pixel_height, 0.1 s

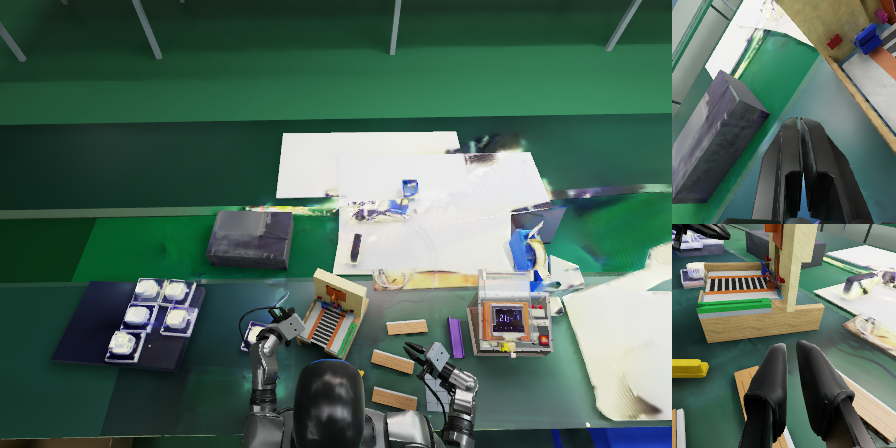R 182 1052 329, -77 18 61, 61 -5 79, 8. L -136 1053 433, 34 41 85, 55 65 -53, 2. Camera 1178, -1 82 57, 100 1 0

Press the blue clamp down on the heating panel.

R407347126500500500501 L297307125482496488501
